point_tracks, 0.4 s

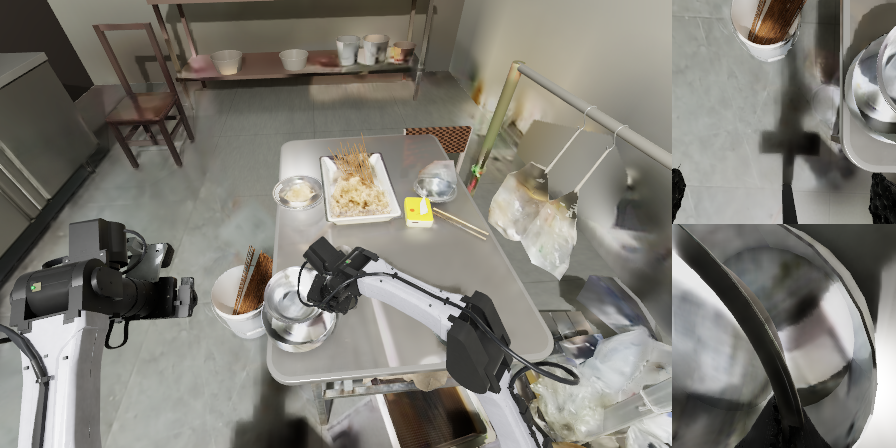R -39 208 811, -32 51 80, 90 43 8, 4. L -316 147 593, 0 29 96, 100 -7 3, 94. Camera 838, -2 -69 -72
0: (335.7, 288.7, 0.715)
1: (316.8, 302.7, 0.810)
2: (325.3, 306.6, 0.812)
10: (128.4, 297.7, 0.478)
11: (198.9, 299.4, 0.594)
12: (137.7, 304.3, 0.591)

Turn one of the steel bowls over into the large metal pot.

0: (335.6, 295.7, 0.733)
1: (320.1, 312.9, 0.825)
2: (327.2, 315.8, 0.825)
10: (128.4, 297.7, 0.478)
11: (198.9, 299.4, 0.594)
12: (137.7, 304.2, 0.591)
